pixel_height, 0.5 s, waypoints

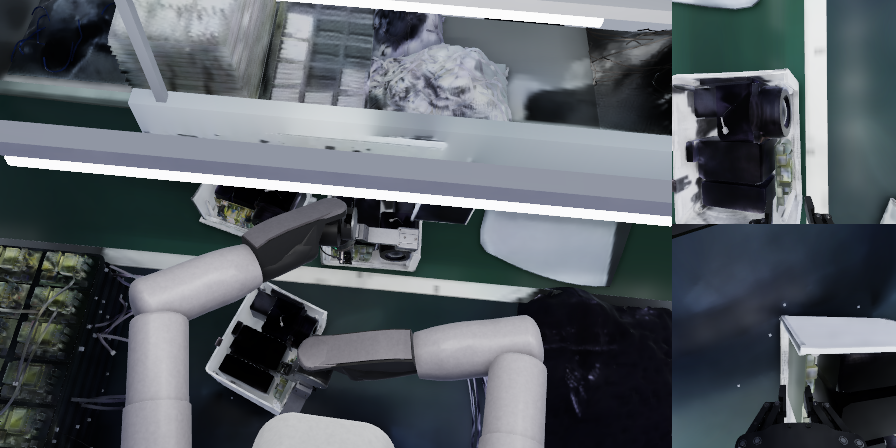R -63 1217 232, -20 97 9, -88 -22 41, 18. L 56 1152 509, 14 95 26, -7 27 -96, 37. Camera 1291, 2 90 44, 100 -2 0

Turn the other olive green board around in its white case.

R297380073500500501482 L350247139500500500501
